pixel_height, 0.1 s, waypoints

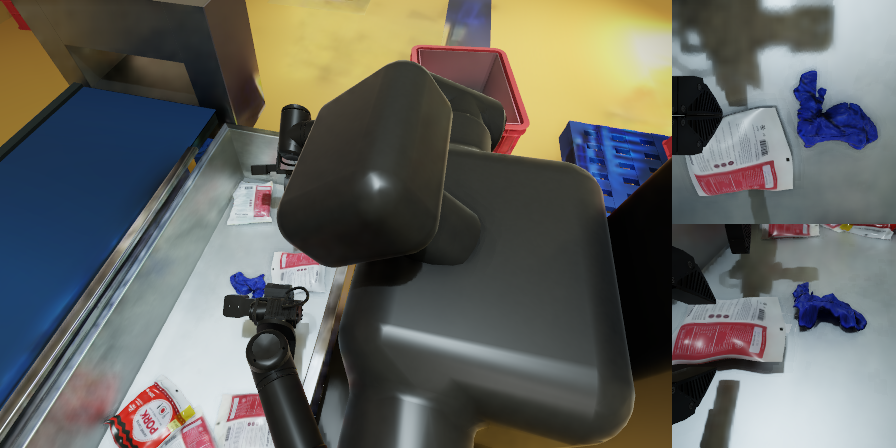R -121 904 589, -1 74 -67, 2 67 74, 61. L -128 906 391, 4 88 47, 8 -47 88, 0. Camera 995, 0 82 57, 100 0 0

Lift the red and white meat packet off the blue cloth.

R295235090501500501499 L289296089500500500500
